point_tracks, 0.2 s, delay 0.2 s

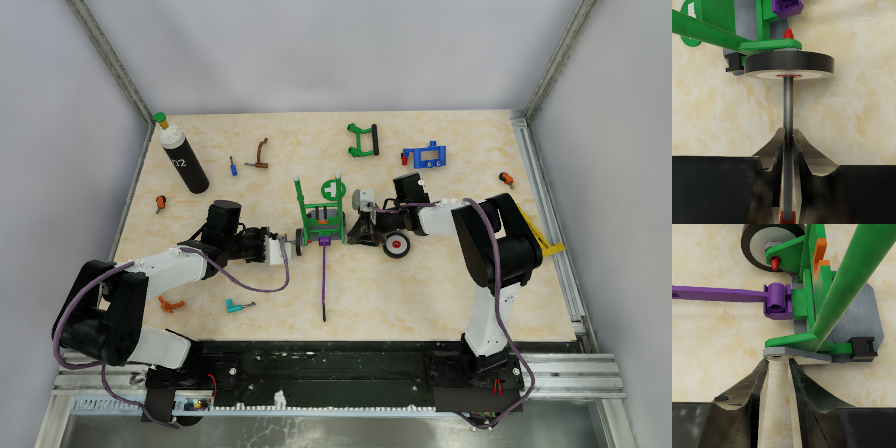R 37 32 1016, -92 21 33, -2 -87 50, 15. L -145 47 1015, 73 -3 69, 3 100 1, 8. Camera 946, -4 -49 -87
0: (397.9, 226.7, 0.976)
1: (351.3, 243.2, 1.007)
2: (350.7, 230.6, 1.025)
10: (234.2, 246.1, 0.933)
11: (277.8, 248.6, 1.015)
12: (277.5, 237.4, 1.015)

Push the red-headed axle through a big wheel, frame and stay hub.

0: (397.9, 226.8, 0.976)
1: (351.3, 243.2, 1.007)
2: (350.8, 230.9, 1.025)
10: (234.2, 244.9, 0.932)
11: (277.4, 245.8, 1.015)
12: (277.2, 237.7, 1.015)
